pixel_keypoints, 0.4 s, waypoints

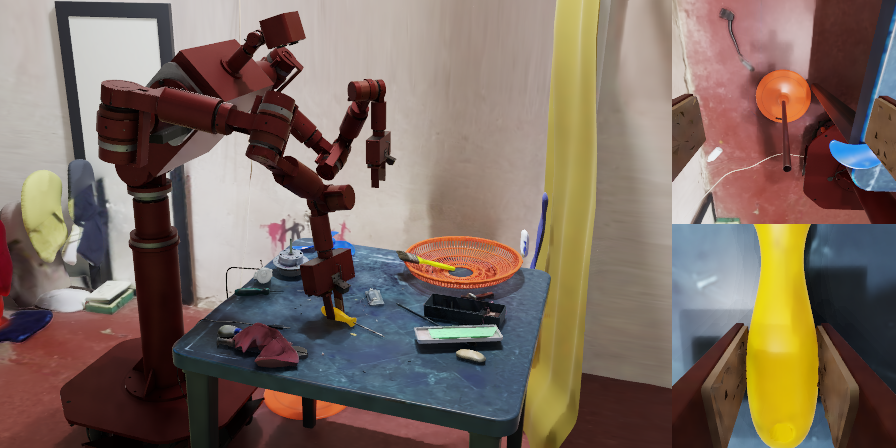R -2 214 1783, 16 96 21, -64 26 -72, 27. L 132 -137 2273, 2 94 33, -30 32 -90, 74. Camera 830, 0 -94 -34

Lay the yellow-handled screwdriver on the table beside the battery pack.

R493532503506597501498605506 L542378500538441500546429500
